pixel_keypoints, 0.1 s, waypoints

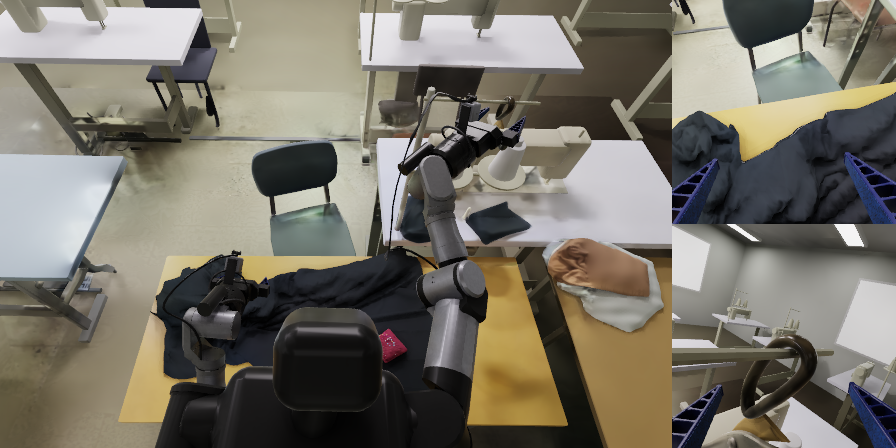R 431 -281 975, 73 -66 21, 59 43 -69, 103. L -267 161 1163, 10 -30 95, 99 12 -7, 103. Camera 1297, 1 -56 -83

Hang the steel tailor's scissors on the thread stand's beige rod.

R638381502648331505692349499
